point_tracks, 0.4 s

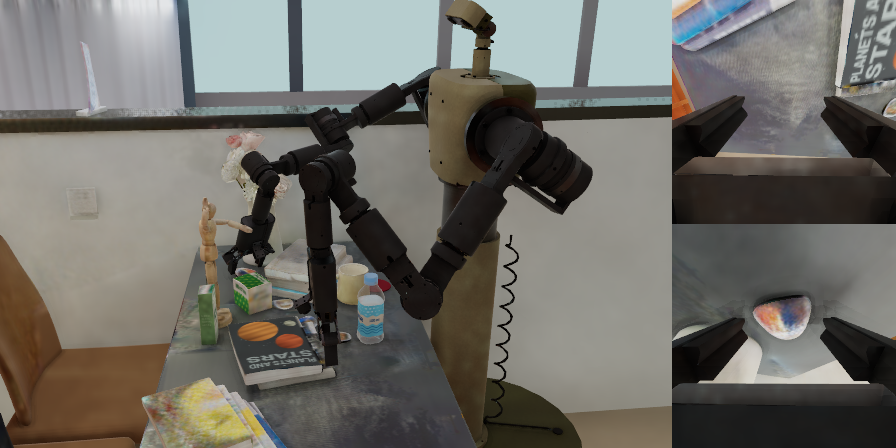R -265 129 1902, -27 70 66, -81 20 -55, 76. L -15 241 1233, 6 94 35, -15 -33 93, 78. Camera 791, 0 -94 -34
0: (252.7, 239.9, 1.823)
1: (259.3, 264.4, 1.928)
2: (230.0, 272.3, 1.875)
10: (323.8, 294.7, 1.192)
11: (324.8, 339.1, 1.278)
12: (331.7, 365.9, 1.187)

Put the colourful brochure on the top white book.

0: (253.1, 241.5, 1.824)
1: (259.6, 265.8, 1.930)
2: (230.0, 273.9, 1.875)
10: (324.0, 294.7, 1.191)
11: (324.8, 339.1, 1.278)
12: (331.7, 365.9, 1.187)
